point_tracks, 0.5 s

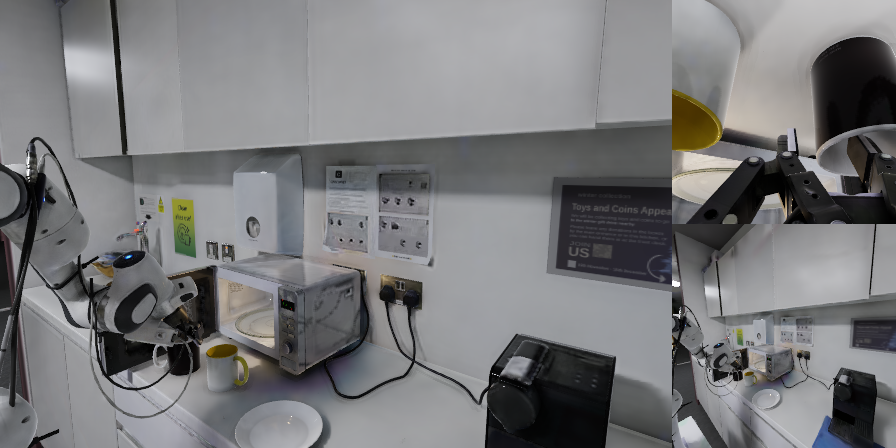R -406 328 1091, 18 74 65, -95 -4 30, 44. Camera 579, 0 -99 -14
0: (172.5, 315.6, 1.013)
1: (201.4, 342.0, 1.082)
2: (182.2, 339.1, 1.101)

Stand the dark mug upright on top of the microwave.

0: (177.1, 319.5, 1.030)
1: (205.5, 344.3, 1.101)
2: (186.7, 341.4, 1.120)
